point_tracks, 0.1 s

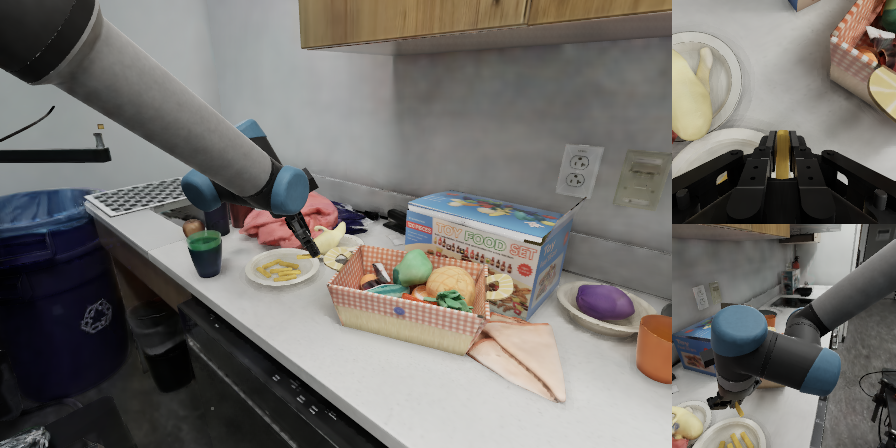R -54 53 800, 44 79 43, 24 36 -90, 11. Camera 431, -2 -93 -37
0: (285.3, 204.3, 0.748)
1: (310.8, 244.7, 0.814)
2: (313.2, 250.4, 0.786)

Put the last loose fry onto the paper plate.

0: (276.8, 207.1, 0.764)
1: (302.9, 247.4, 0.825)
2: (304.2, 251.1, 0.806)
